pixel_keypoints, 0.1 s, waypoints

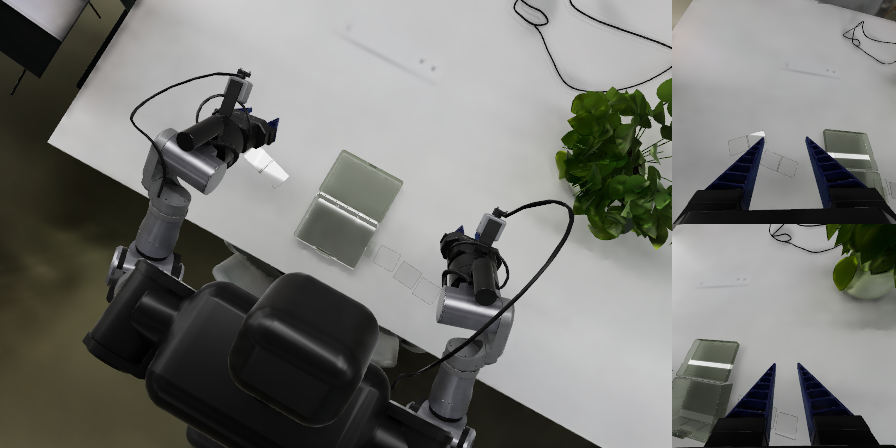R 276 16 1353, 15 -52 84, 92 39 8, 33. L -151 -225 1353, 39 -45 80, 90 37 -23, 63. Camera 1491, -1 -17 -99

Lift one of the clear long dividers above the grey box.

R625549475609499481629513483 L406376507447355513413347512
